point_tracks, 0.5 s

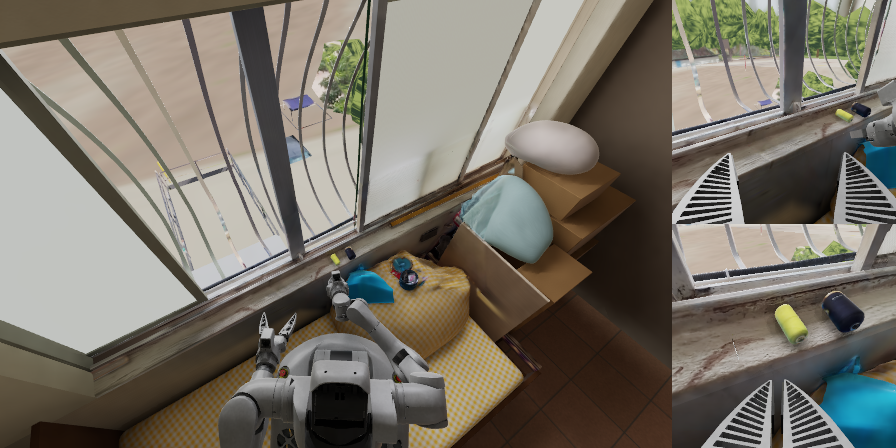R -5 280 1440, -9 -16 98, 99 -15 7, 9. L -234 383 1165, 3 -47 88, 100 0 -3, 119. Camera 1675, -1 -64 -77
0: (337.2, 287.1, 1.322)
1: (332.2, 278.6, 1.439)
2: (337.7, 277.7, 1.441)
10: (273.3, 339.6, 1.059)
11: (296.5, 315.9, 1.163)
12: (263.4, 315.4, 1.168)

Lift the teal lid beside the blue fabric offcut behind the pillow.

0: (339.6, 297.1, 1.351)
1: (335.4, 286.9, 1.468)
2: (341.0, 286.5, 1.469)
